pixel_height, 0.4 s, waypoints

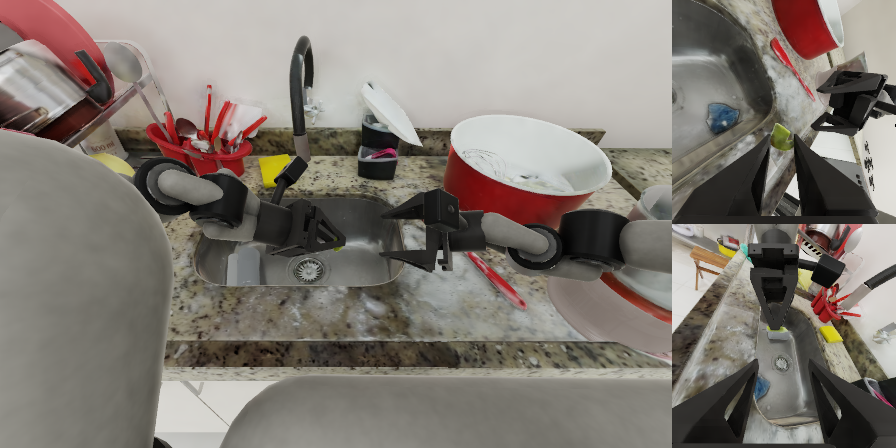R 82 343 318, -90 35 26, 8 -45 89, 59. L -2 359 318, 81 56 20, 59 -70 -41, 27. Base. Camera 476, 0 71 71, 100 0 0

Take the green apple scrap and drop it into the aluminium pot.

R346241113501496508501 L337243115499501498495 B500500500
